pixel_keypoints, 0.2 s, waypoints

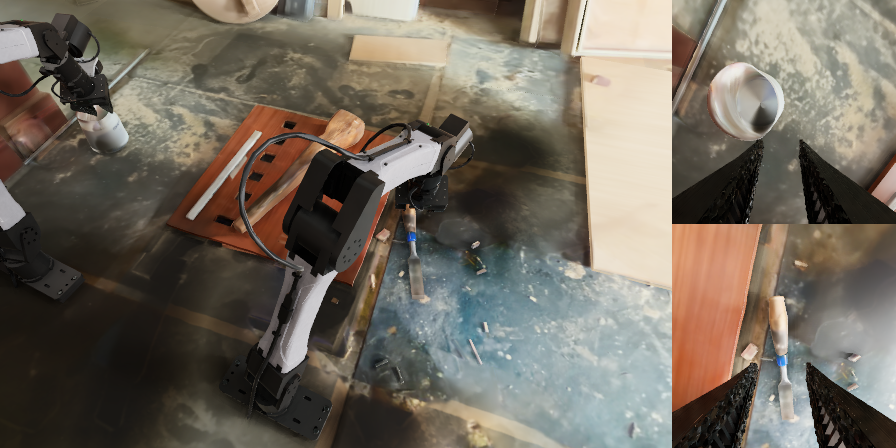R 175 -39 869, 7 34 94, 99 6 -10, 52. L -598 -292 1020, -4 31 95, 98 -17 10, 40. Camera 776, -1 -60 -80

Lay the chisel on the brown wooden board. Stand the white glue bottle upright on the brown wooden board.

R587446517561481511591482519 L236273497279313499253320501
